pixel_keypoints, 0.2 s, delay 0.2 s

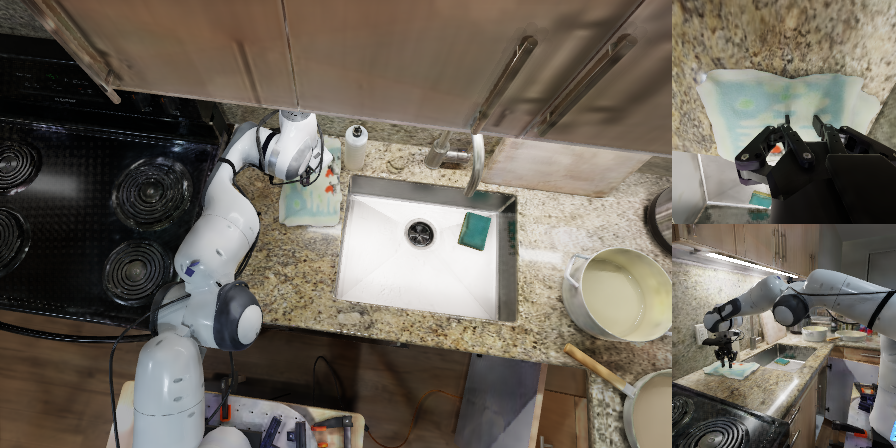R -92 -155 1203, -1 29 96, -3 -96 29, 44. Camera 1131, 0 -30 -95

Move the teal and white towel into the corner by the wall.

R467396498469440496469407499
